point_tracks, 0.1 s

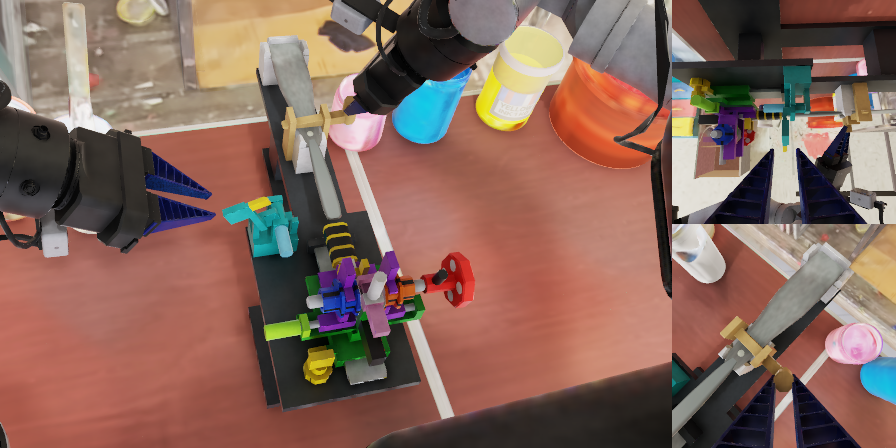R 22 -152 851, -55 21 81, 51 -69 52, 18. L -138 -19 693, 69 21 70, -24 -84 49, 24. Camera 856, 14 -53 -83
0: (413.3, 66.4, 0.754)
1: (345.6, 113.2, 0.841)
2: (360.1, 95.8, 0.861)
10: (94.1, 175.8, 0.610)
11: (199.8, 188.2, 0.704)
12: (205.9, 223.2, 0.683)

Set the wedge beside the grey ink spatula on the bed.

0: (409.0, 67.6, 0.753)
1: (345.2, 110.2, 0.845)
2: (353.0, 100.9, 0.855)
10: (94.1, 175.8, 0.610)
11: (199.9, 188.5, 0.704)
12: (205.9, 223.1, 0.683)
